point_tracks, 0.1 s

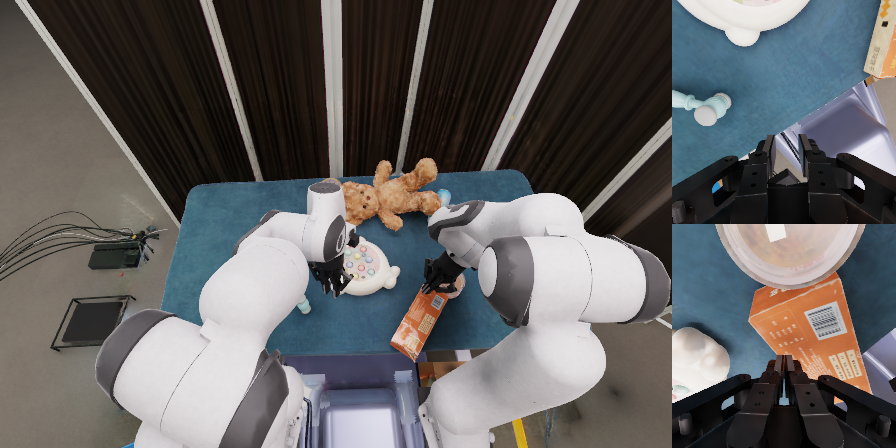R 281 199 1078, -42 70 58, 48 71 -52, 3. L -13 180 967, 3 79 61, 85 30 -44, 22. Camera 1102, -3 -56 -83
0: (451.2, 263.9, 1.008)
1: (425.3, 285.8, 1.084)
2: (429.8, 291.8, 1.072)
10: (329.3, 257.4, 0.895)
11: (337.8, 292.4, 0.958)
12: (324.9, 286.7, 0.977)

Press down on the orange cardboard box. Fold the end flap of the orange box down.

0: (449.9, 264.6, 1.019)
1: (423.6, 286.4, 1.092)
2: (428.2, 292.3, 1.081)
10: (345.4, 267.4, 0.907)
11: (355.7, 301.7, 0.967)
12: (341.1, 299.0, 0.980)
